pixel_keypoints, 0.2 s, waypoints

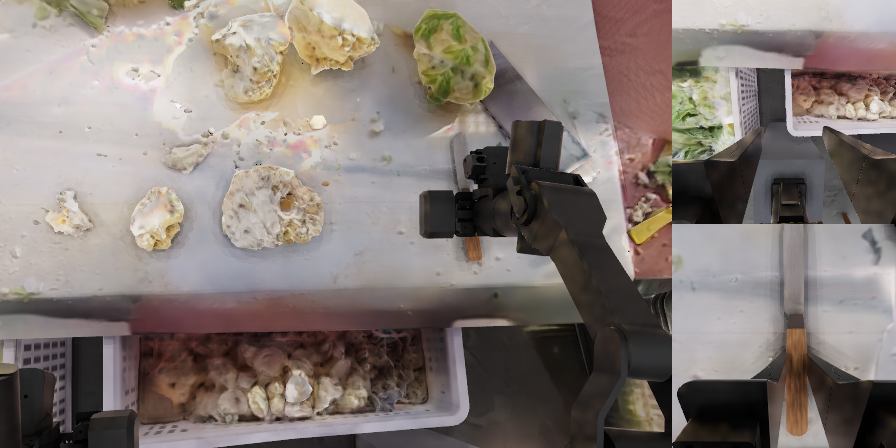R 192 -12 823, -15 0 99, 99 -1 15, 14. L -291 210 598, -15 -2 99, 99 -2 15, 56. Camera 779, 14 -24 -96

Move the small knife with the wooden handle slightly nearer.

R669487505611488501652488507 L175868499262796500182805498
